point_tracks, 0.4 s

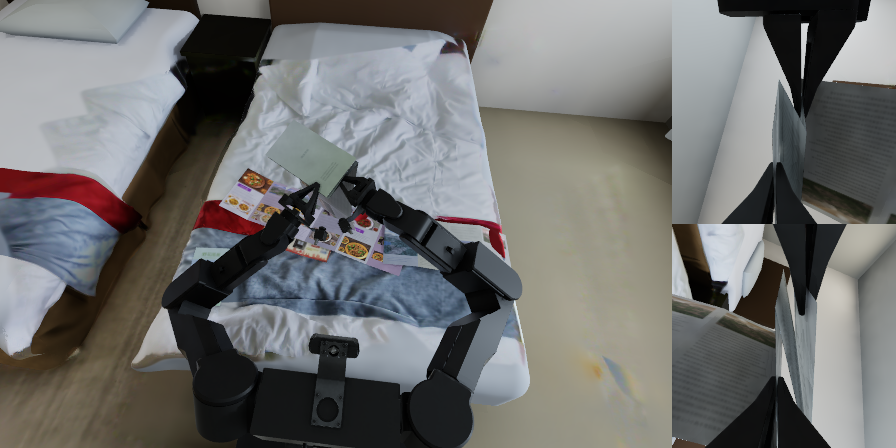R 12 -113 915, -75 -56 36, -20 -33 -92, 1. L -51 -93 903, 61 -79 7, 23 27 94, 1. Camera 1152, 3 -57 -82
0: (377.8, 205.0, 0.872)
1: (341.5, 181.6, 0.925)
2: (340.0, 177.9, 0.905)
10: (286.3, 224.6, 0.894)
11: (317.0, 188.7, 0.913)
12: (314.7, 185.7, 0.893)

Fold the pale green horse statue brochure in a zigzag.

0: (377.8, 205.1, 0.872)
1: (341.5, 181.7, 0.925)
2: (340.0, 178.3, 0.907)
10: (286.3, 224.9, 0.894)
11: (318.4, 190.4, 0.921)
12: (313.9, 184.7, 0.884)
